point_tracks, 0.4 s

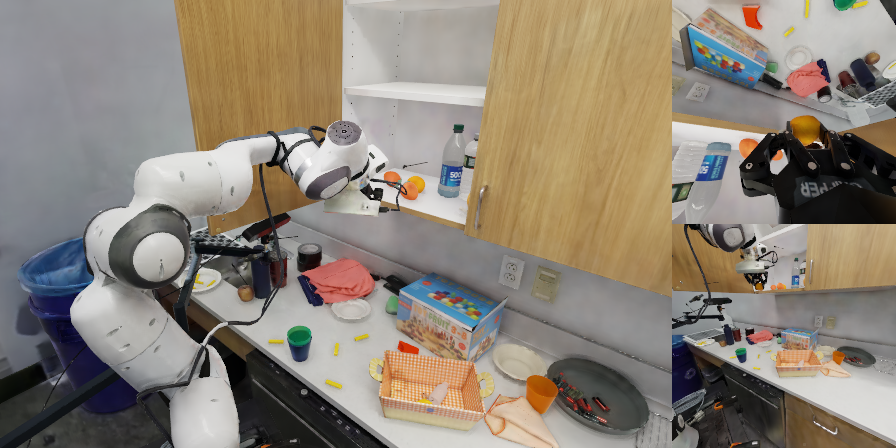R 68 -51 1095, 15 40 91, -97 -10 21, 47. Camera 938, 0 -91 -42
0: (355.5, 185.8, 0.986)
1: (371.6, 207.4, 1.088)
2: (348.4, 205.2, 1.102)

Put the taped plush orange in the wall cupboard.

0: (363.2, 160.3, 1.027)
1: (376.1, 183.4, 1.127)
2: (367.2, 182.2, 1.137)
